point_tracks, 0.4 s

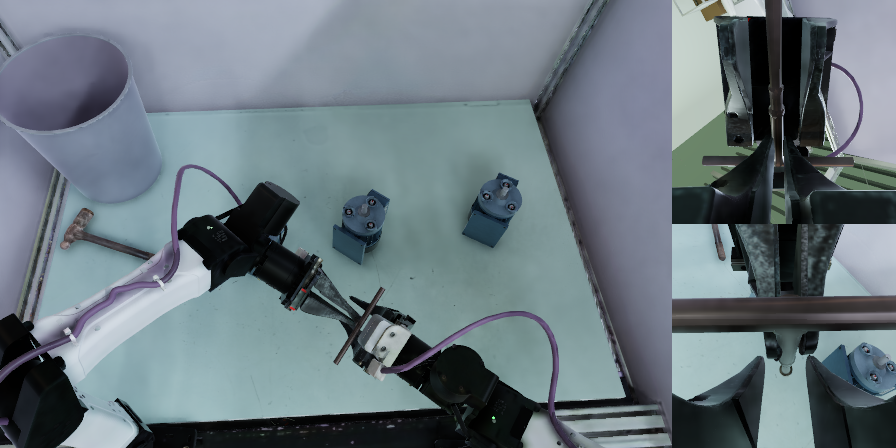R 20 131 723, -80 -52 32, 55 -83 2, 30. L 19 126 663, 83 55 10, 55 -84 3, 7. Camera 926, 2 -47 -88
0: (417.4, 359.9, 0.685)
1: (340.1, 325.5, 0.723)
2: (358.6, 297.2, 0.724)
10: (276.1, 269.2, 0.650)
11: (355.3, 308.0, 0.663)
12: (344.7, 324.4, 0.662)

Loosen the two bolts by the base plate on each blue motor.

0: (412.8, 356.1, 0.701)
1: (336.4, 323.0, 0.734)
2: (354.4, 295.1, 0.735)
10: (276.1, 269.2, 0.650)
11: (354.0, 310.1, 0.663)
12: (346.0, 322.4, 0.662)
